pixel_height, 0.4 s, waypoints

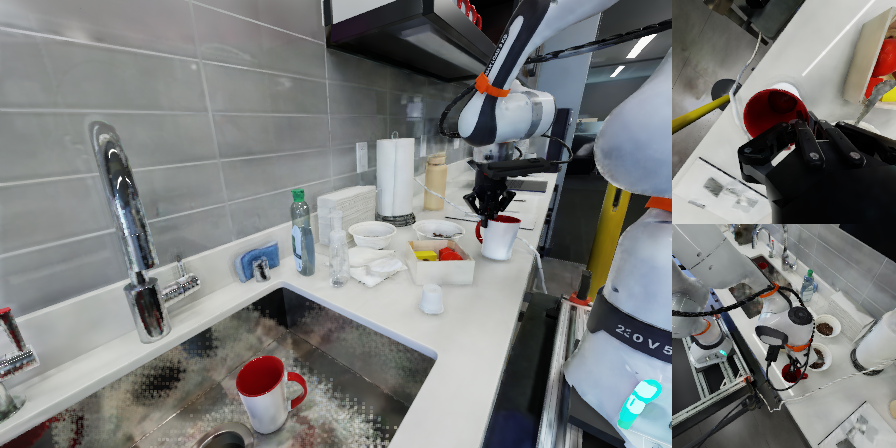R 403 252 698, 7 100 1, -100 7 -4, 8. Camera 354, -2 32 95, 100 5 0

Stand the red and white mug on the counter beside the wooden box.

R487223102500499500492
